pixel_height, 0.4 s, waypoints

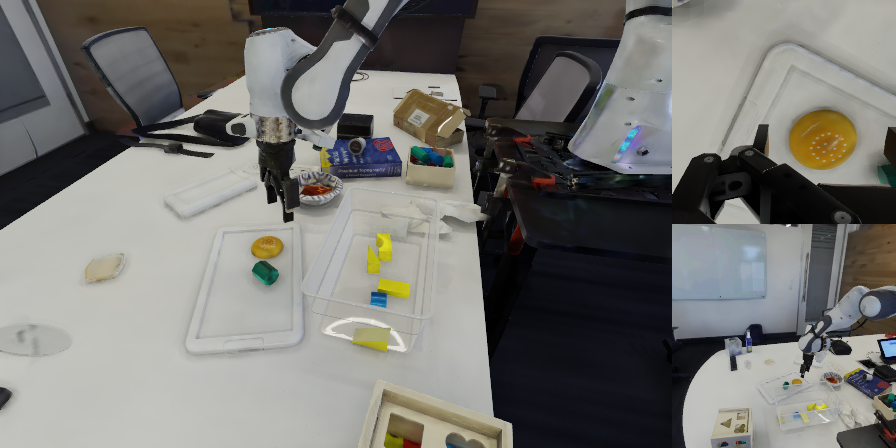R -122 426 613, -3 100 -6, 51 -4 -86, 83. Camera 510, 0 60 80, 100 0 0

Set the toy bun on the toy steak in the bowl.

R264231057507494496504
